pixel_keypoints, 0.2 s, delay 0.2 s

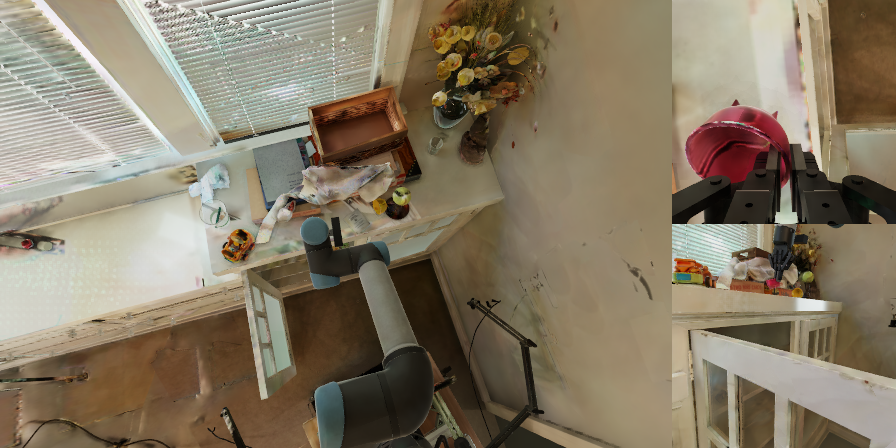R -65 52 1232, -3 12 99, 14 98 -12, 5. Camera 1649, -1 -30 -96

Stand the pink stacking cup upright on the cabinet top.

R474524506466525499466532500
